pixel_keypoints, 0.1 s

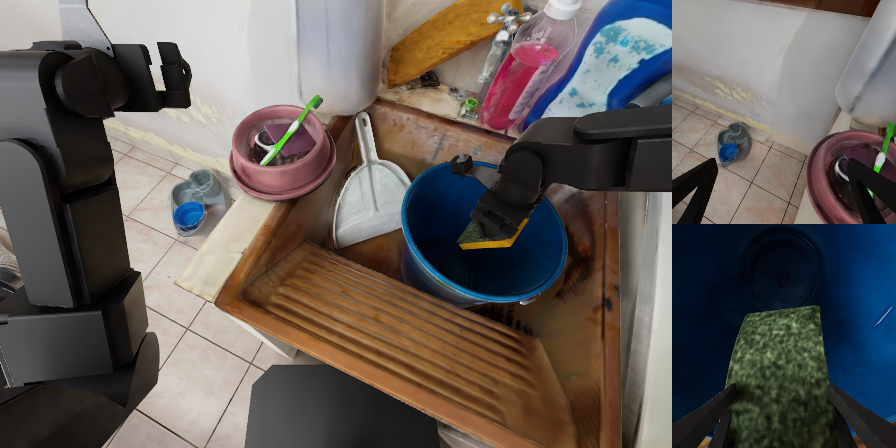R 280 1 519, 12 57 81, 70 -63 33, 65. L -248 -200 392, 0 -53 85, 100 1 1, 100. Base. Camera 742, 0 -49 -87

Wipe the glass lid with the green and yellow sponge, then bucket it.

R679444549647524550662492533 L247290500356273500269272500 B500500500
